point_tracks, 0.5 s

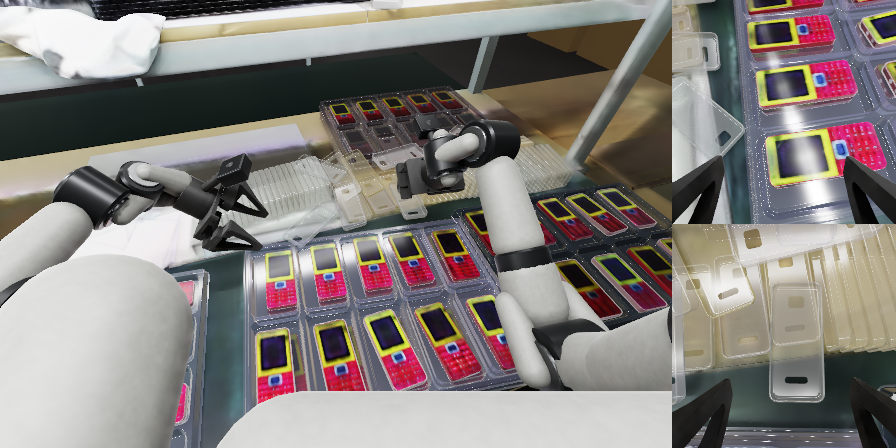R 168 -80 683, -12 12 98, 98 -14 14, 74. L -135 8 575, 77 43 47, 2 72 -69, 75. Base. Camera 535, 0 -70 -72
0: (443.3, 168.6, 0.565)
1: (395.7, 188.1, 0.677)
2: (439.0, 182.4, 0.690)
10: (190.9, 195.8, 0.518)
11: (254.3, 249.7, 0.542)
12: (262.0, 209.6, 0.608)
base: (0.000, 0.000, 0.000)

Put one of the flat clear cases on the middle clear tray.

0: (438.2, 182.9, 0.601)
1: (394.1, 199.1, 0.714)
2: (435.6, 193.7, 0.726)
10: (190.8, 195.9, 0.518)
11: (254.2, 249.7, 0.543)
12: (261.9, 209.6, 0.608)
